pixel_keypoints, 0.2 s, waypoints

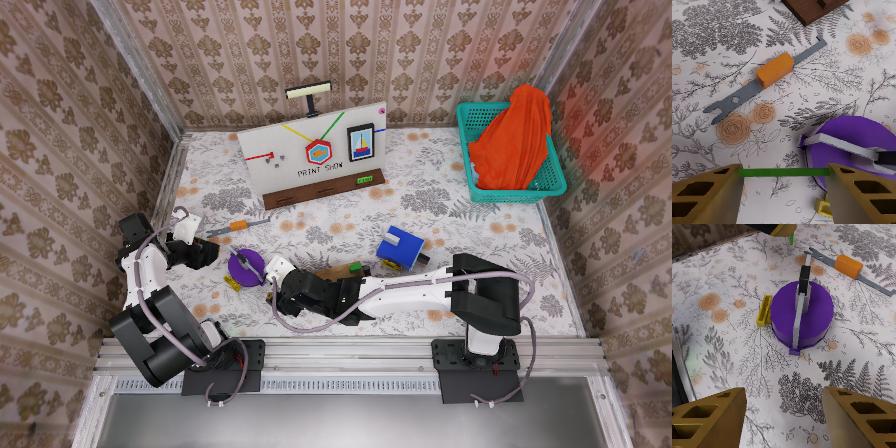R -134 147 869, -68 -6 73, 52 -74 42, 43. L -332 54 950, 35 -12 93, 91 27 -31, 45. Camera 949, -3 -49 -87

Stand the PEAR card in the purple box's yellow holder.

R475608500434612498452575501 L335566483385561471372547477
